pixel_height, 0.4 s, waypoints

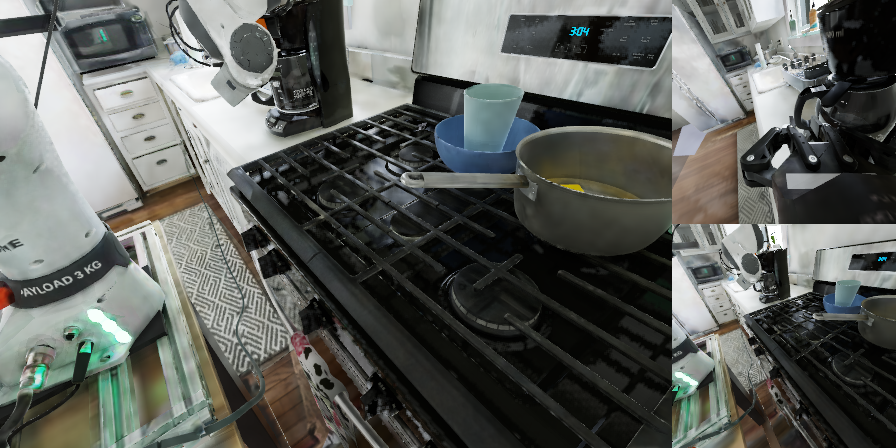R -241 192 881, -29 32 90, 95 23 22, 35. Camera 356, -8 61 79, 99 13 0

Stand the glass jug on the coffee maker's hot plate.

done
